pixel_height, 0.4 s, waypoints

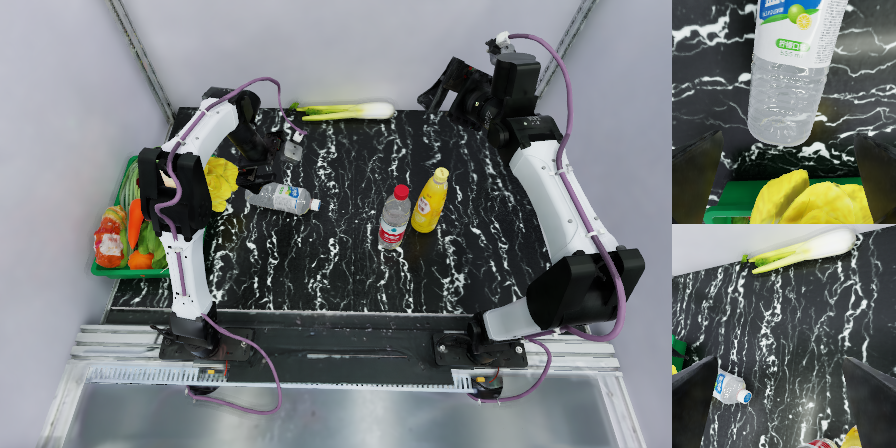R 218 537 618, -30 35 89, 87 48 11, 88. L -194 760 607, 33 94 1, -10 5 -99, 88. Camera 884, 0 85 52, 100 0 0

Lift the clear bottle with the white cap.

R441104347 L264178115495516507500
